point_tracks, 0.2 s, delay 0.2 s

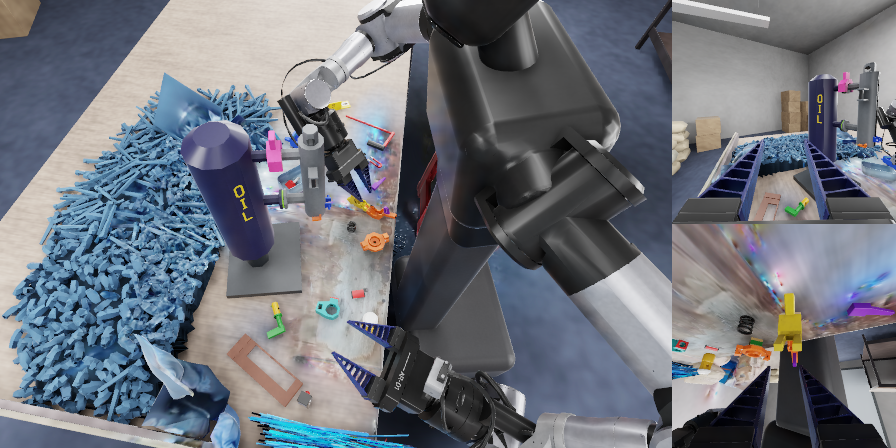R 76 -78 1000, 46 78 42, 63 -62 46, 38. L 15 180 585, -84 -54 -5, 45 -75 48, 53. Camera 887, 0 -53 -85
0: (344.3, 155.6, 0.949)
1: (357.9, 200.9, 0.986)
2: (371.0, 188.2, 1.013)
10: (409.9, 379.2, 0.592)
11: (355.8, 319.0, 0.603)
12: (335.3, 361.2, 0.568)

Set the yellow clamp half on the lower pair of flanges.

0: (350.3, 163.4, 0.954)
1: (363.2, 206.5, 1.004)
2: (374.6, 192.5, 1.031)
10: (409.9, 379.1, 0.592)
11: (355.8, 318.9, 0.603)
12: (335.4, 361.1, 0.568)
